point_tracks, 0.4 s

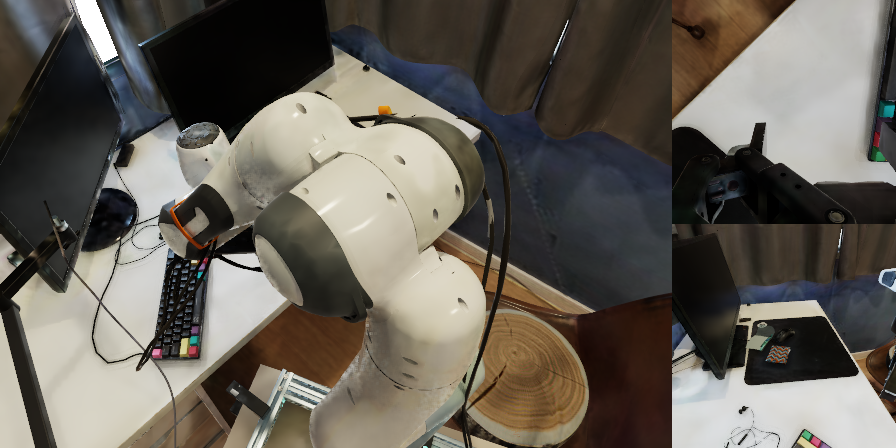R -210 61 1029, 1 57 82, -100 6 -3, 81. Camera 1044, -1 -59 -81
0: (225.9, 219.7, 0.931)
1: (261.1, 250.9, 1.030)
2: (213.4, 254.0, 1.028)

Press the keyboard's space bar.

0: (232.2, 220.4, 0.917)
1: (268.9, 252.4, 1.016)
2: (217.2, 256.5, 1.012)
